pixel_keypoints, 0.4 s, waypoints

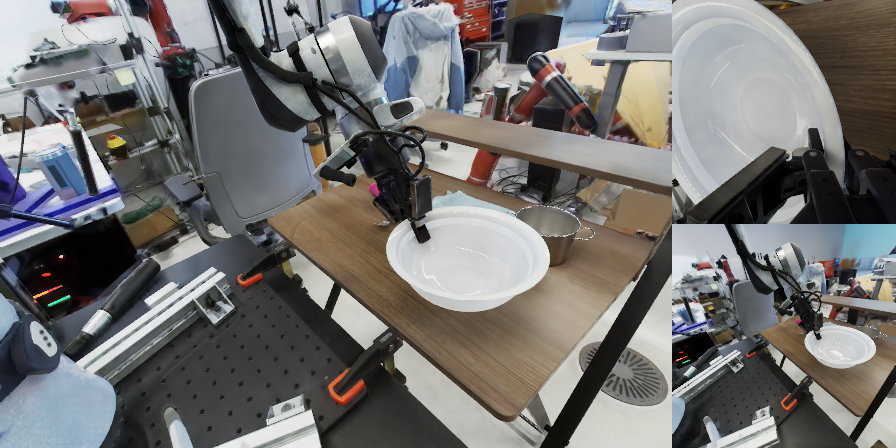R 134 18 550, 42 91 3, -37 14 92, 12. Camera 427, -14 -82 -55

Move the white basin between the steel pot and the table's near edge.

R563441487598542503591543483
